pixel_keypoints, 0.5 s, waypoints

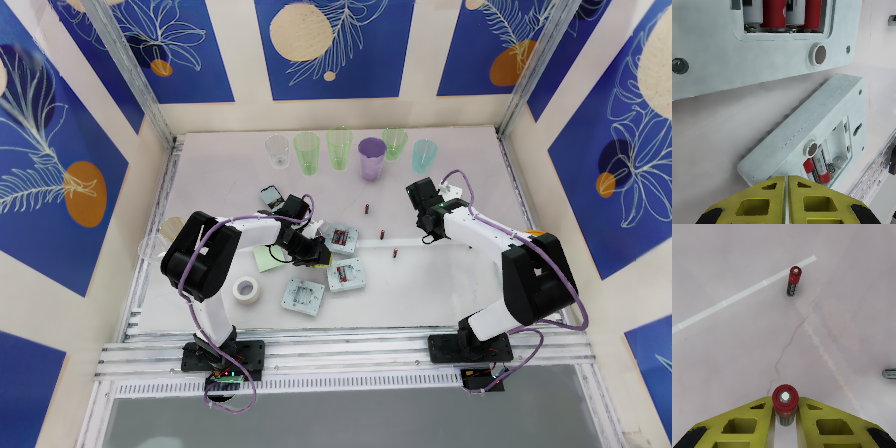R 287 -9 1025, 35 -2 94, 87 37 -32, 9. L -22 109 1024, 67 48 56, 71 -22 -66, 0. Camera 971, -1 -52 -86

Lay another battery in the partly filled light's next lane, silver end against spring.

R584495467577509472584511477 L459533502493563504488565503
